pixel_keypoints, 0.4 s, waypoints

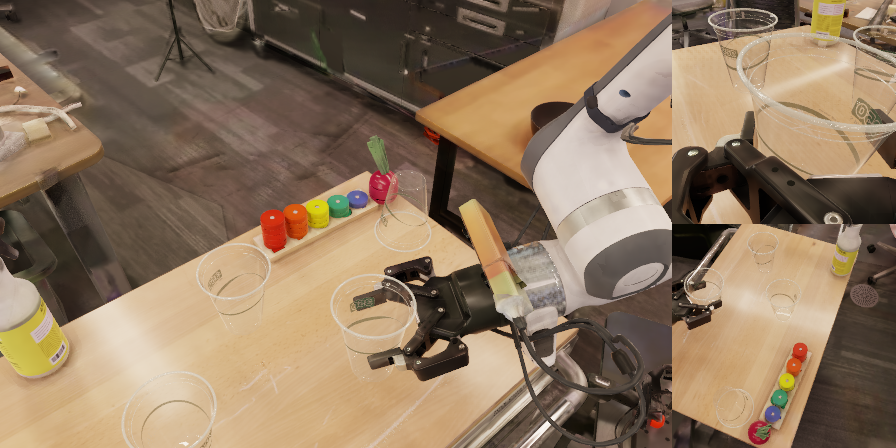R 32 124 615, -95 30 5, -18 -68 71, 78. Camera 620, 0 -72 -69

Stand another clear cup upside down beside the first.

R646550527564659533535538488
